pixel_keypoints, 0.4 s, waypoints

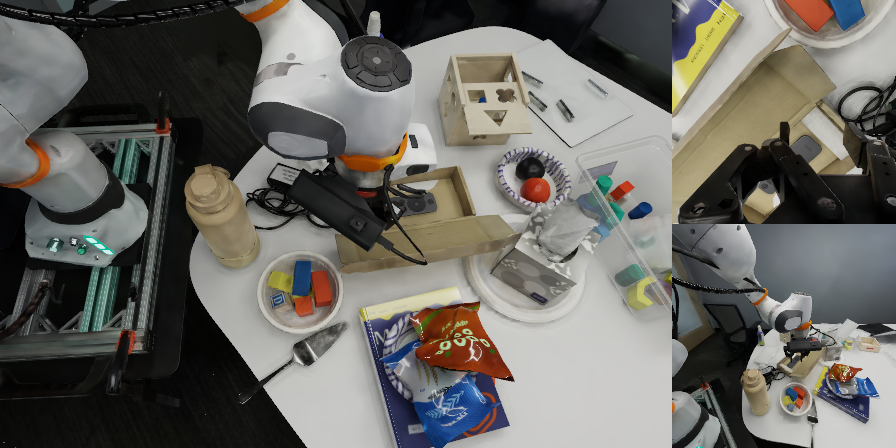R 42 -14 725, 0 41 91, -79 -56 25, 50. Camera 804, 0 -45 -89

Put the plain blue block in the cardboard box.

R486471436510530453466511441
